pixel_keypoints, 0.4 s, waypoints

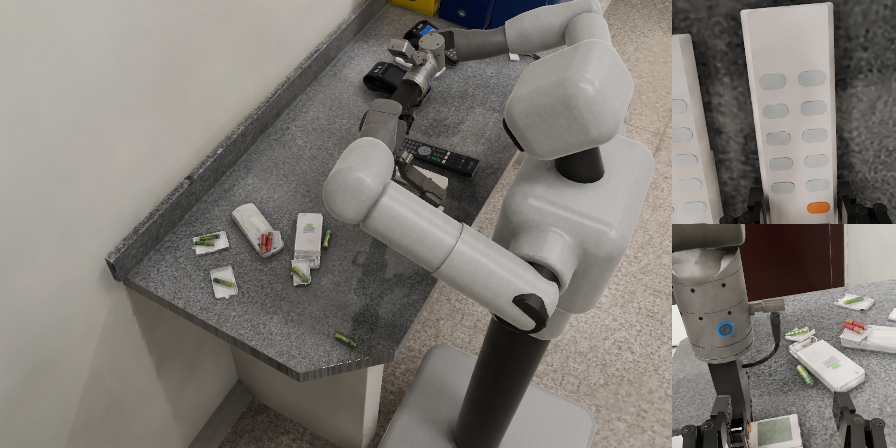R 98 -197 1459, -49 75 -45, -85 -30 43, 65. L 105 -11 1499, 7 66 75, -47 68 -56, 45. Camera 1169, 0 -63 -77

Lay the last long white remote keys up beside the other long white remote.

R571306500565370499527354501 L547434500541512497556475503
